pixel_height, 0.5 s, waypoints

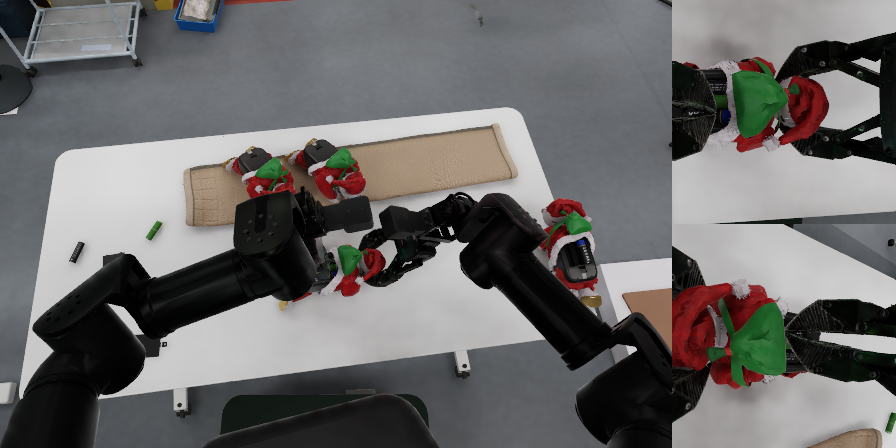R 68 861 288, -63 77 -14, -21 0 98, 48. L -11 821 268, 25 97 -5, 13 -8 -99, 0. Camera 922, 1 91 41, 100 -1 0

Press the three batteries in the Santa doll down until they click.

R362269059500500500457 L307269113503479493549
